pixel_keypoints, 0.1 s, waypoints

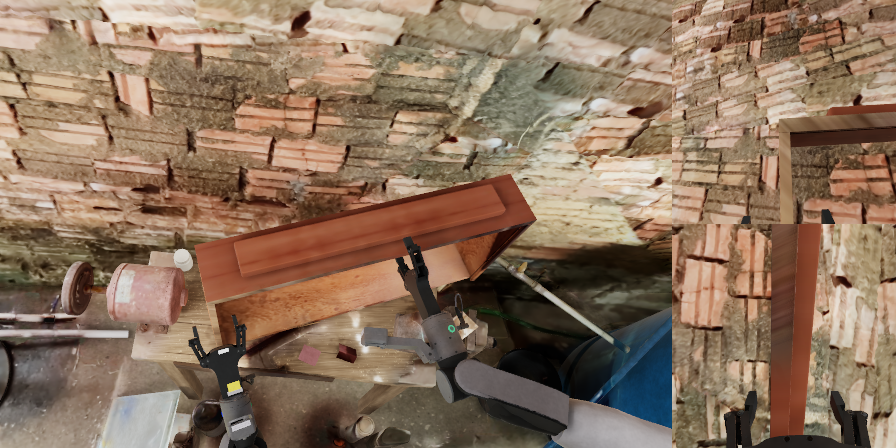R 134 55 941, -32 -86 40, 12 -45 -88, 70. L -236 202 938, -24 -97 -4, 93 -24 28, 69. Camera 1179, 13 -48 -87

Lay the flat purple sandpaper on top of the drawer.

R600644489569571490582544489 L400763486409664488360685486
